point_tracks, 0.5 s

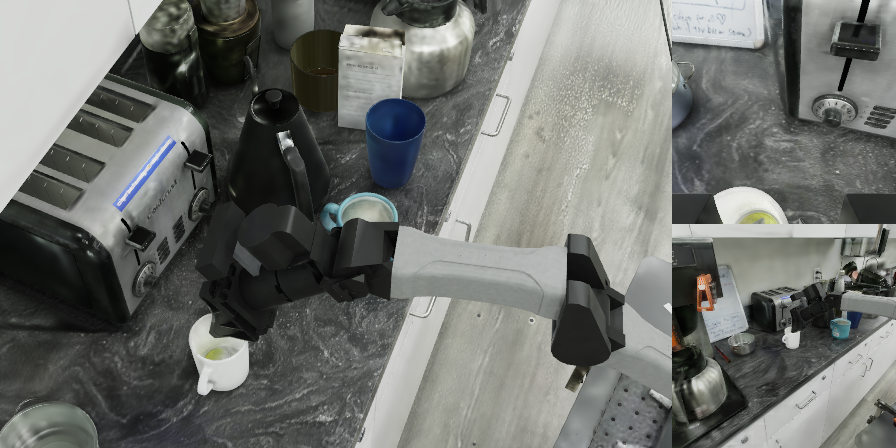R -143 124 1161, -81 26 53, 17 -75 63, 26. Camera 1072, 1 -60 -80
0: (297.1, 302.4, 1.098)
1: (217.2, 338.7, 1.146)
2: (226.3, 308.2, 1.176)

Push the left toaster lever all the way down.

0: (299.6, 276.2, 1.062)
1: (206.3, 312.5, 1.093)
2: (219.6, 272.6, 1.134)
